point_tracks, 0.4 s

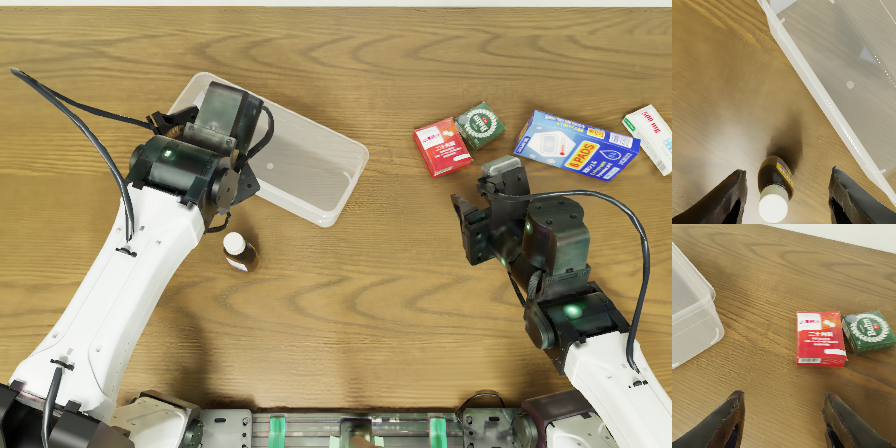R 188 -37 778, -31 -58 75, 93 -35 12, 40. L -163 -50 751, -20 -6 98, 87 -46 15, 41. Camera 893, 1 -32 -95
0: (520.4, 250.5, 0.688)
1: (452.0, 204.5, 0.774)
2: (491.2, 189.8, 0.781)
10: (212.1, 185.9, 0.633)
11: (234.2, 176.2, 0.755)
12: (193.0, 196.7, 0.746)

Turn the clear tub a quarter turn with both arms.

0: (484.9, 189.1, 0.686)
1: (411.5, 175.4, 0.779)
2: (443.6, 149.6, 0.788)
10: (210.0, 138.6, 0.682)
11: (215.9, 140.3, 0.803)
12: (186.5, 169.8, 0.788)
